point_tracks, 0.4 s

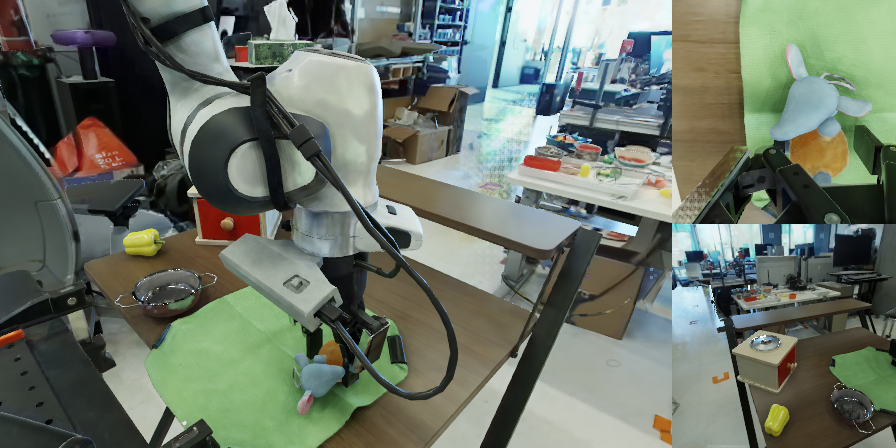R -5 168 504, -2 91 42, -70 -31 64, 59. Camera 387, 2 -91 -42
0: (333.0, 278.4, 0.454)
1: (355.7, 381.4, 0.478)
2: (310.0, 347.1, 0.529)

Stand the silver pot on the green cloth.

0: (334.7, 279.4, 0.454)
1: (356.9, 381.8, 0.479)
2: (310.9, 347.5, 0.529)
